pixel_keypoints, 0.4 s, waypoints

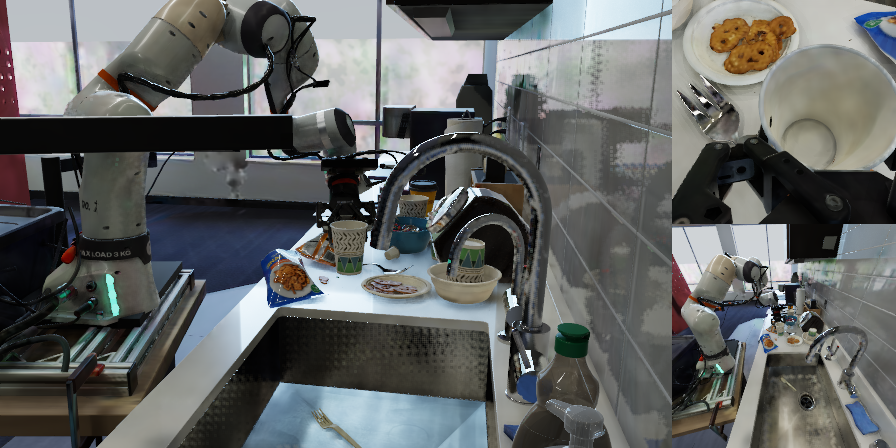R 29 38 1480, 8 85 -52, -99 3 -10, 80. Camera 629, 0 -97 -23

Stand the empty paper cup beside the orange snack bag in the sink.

R509440488535502488490504487
